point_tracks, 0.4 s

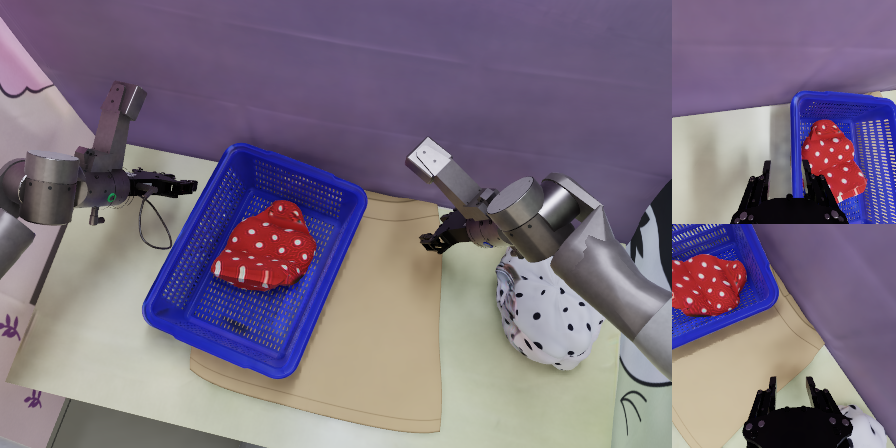R 160 9 965, -28 7 96, 72 -65 25, 40. L -256 -68 999, 42 -8 90, 89 24 -39, 40. Camera 1063, 0 -36 -93
0: (474.7, 224.9, 0.850)
1: (424.3, 242.3, 0.958)
2: (450.0, 217.6, 0.973)
10: (125.4, 184.2, 0.891)
11: (193.7, 186.7, 0.988)
12: (165.0, 178.8, 1.011)

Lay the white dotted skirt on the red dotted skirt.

0: (511.9, 230.1, 0.850)
1: (457.8, 247.3, 0.958)
2: (483.4, 222.6, 0.973)
10: (125.4, 184.4, 0.891)
11: (193.8, 186.8, 0.988)
12: (165.0, 178.9, 1.011)
